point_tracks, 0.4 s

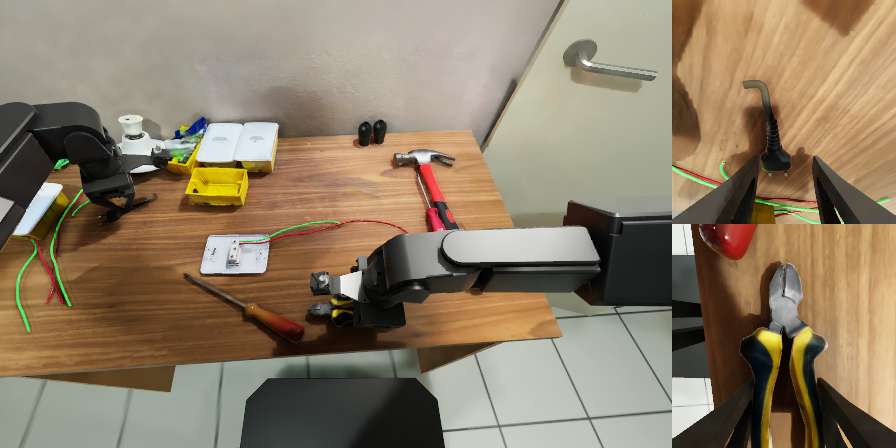R 39 141 505, -30 52 80, -2 -84 54, 46. L -423 -46 592, -19 58 80, 48 76 -44, 41. Base. Camera 525, 0 -53 -85
0: (390.5, 281.3, 0.409)
1: (360.5, 327.7, 0.487)
2: (358.0, 289.0, 0.523)
10: (94.7, 154.6, 0.496)
11: (125.1, 212.1, 0.578)
12: (119.9, 189.8, 0.605)
base: (0.000, 0.000, 0.000)

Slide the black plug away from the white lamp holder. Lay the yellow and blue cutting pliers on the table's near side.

0: (390.6, 281.9, 0.412)
1: (360.0, 314.2, 0.502)
2: (359.2, 302.5, 0.513)
10: (88.2, 151.1, 0.497)
11: (119.4, 210.0, 0.577)
12: (113.7, 188.2, 0.604)
